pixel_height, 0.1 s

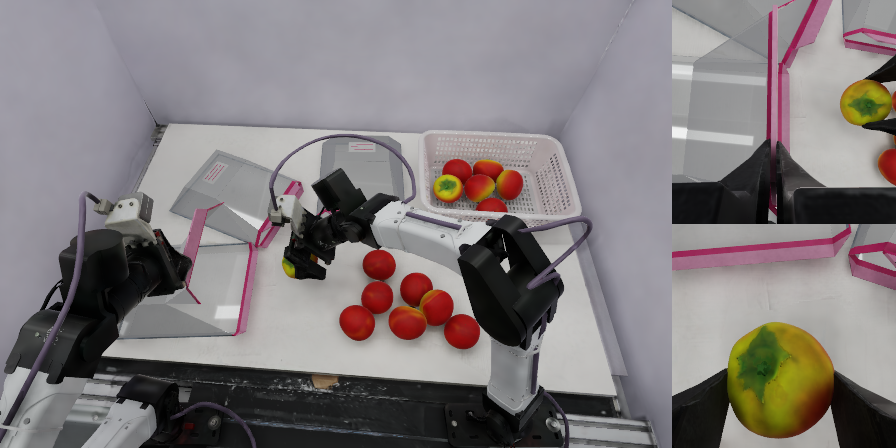R -91 735 426, -75 66 5, 9 2 100, 69. L -276 606 351, 15 50 85, 97 -26 -2, 3. Camera 838, -2 82 57, 100 3 0

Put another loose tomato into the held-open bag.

R282261092502496520466 L184260232500500500497
